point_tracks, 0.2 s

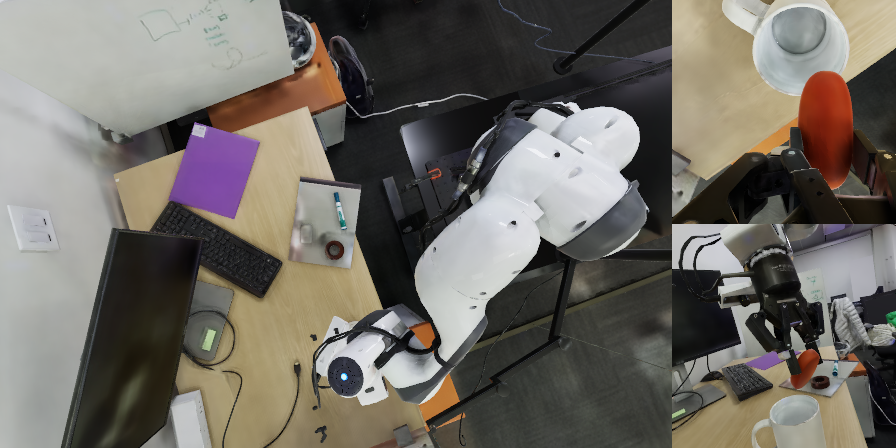R 102 346 901, 25 22 95, 41 -91 10, 39. Camera 1126, 0 -9 -100
0: (366.0, 356.1, 0.787)
1: (368.5, 358.9, 0.898)
2: (377.1, 338.8, 0.904)

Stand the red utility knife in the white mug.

0: (354.5, 354.7, 0.796)
1: (366.6, 354.2, 0.902)
2: (369.8, 347.3, 0.903)
